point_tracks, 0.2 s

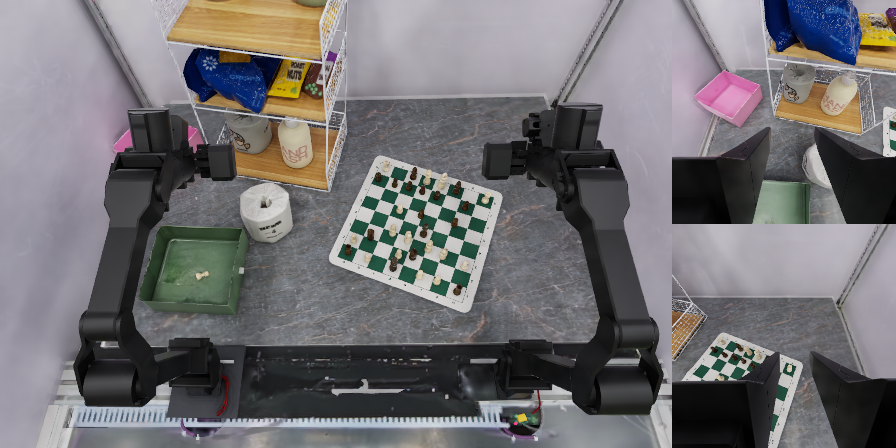R 345 -133 816, 4 -37 93, 100 -2 -5, 27. L -268 -128 843, 1 -34 94, 100 -3 -2, 39. Camera 946, -3 -50 -87
0: (552.6, 167.6, 0.704)
1: (512.4, 151.4, 0.817)
2: (538.8, 150.7, 0.815)
10: (171.0, 170.8, 0.730)
11: (209.1, 155.5, 0.842)
12: (177.7, 156.4, 0.843)

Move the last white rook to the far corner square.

done
